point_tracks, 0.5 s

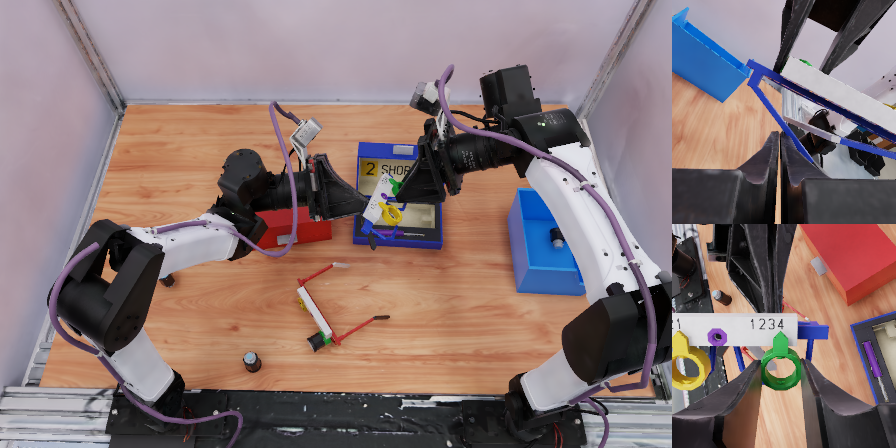R 107 -57 796, -87 15 47, 30 -58 75, 29. L 49 -33 826, 99 -12 -8, -4 28 -96, 0. Camera 942, -2 -53 -85
0: (483.2, 171.9, 0.740)
1: (402.0, 195.9, 0.778)
2: (408.4, 179.1, 0.815)
10: (292.9, 211.9, 0.835)
11: (366.7, 204.7, 0.816)
12: (366.5, 201.7, 0.835)

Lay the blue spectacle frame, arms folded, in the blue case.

0: (483.2, 171.9, 0.740)
1: (402.8, 193.9, 0.782)
2: (407.7, 180.9, 0.811)
10: (302.1, 205.5, 0.811)
11: (378.4, 200.7, 0.792)
12: (378.1, 197.5, 0.811)
